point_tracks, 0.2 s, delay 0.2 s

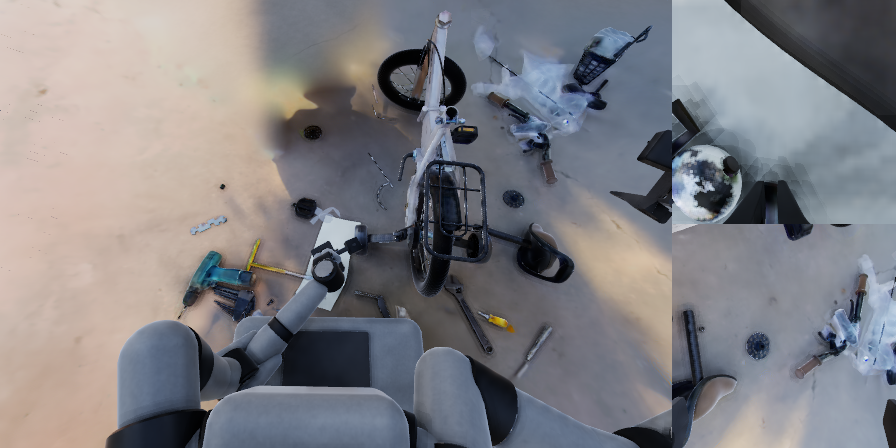R 504 -90 480, -10 -32 94, 43 -87 -25, 89. L -12 130 934, 15 25 96, 46 84 -29, 6. Camera 933, -1 -43 -90
0: (739.9, 183.5, 0.367)
1: (615.8, 199.2, 0.494)
2: (661.4, 139.4, 0.467)
10: (325.5, 258.9, 0.820)
11: (334.1, 267.5, 0.931)
12: (330.4, 260.5, 0.938)

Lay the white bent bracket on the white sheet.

0: (739.8, 183.5, 0.367)
1: (615.7, 199.2, 0.494)
2: (661.1, 139.5, 0.467)
10: (327.7, 260.7, 0.826)
11: (335.6, 268.2, 0.938)
12: (332.8, 262.9, 0.944)
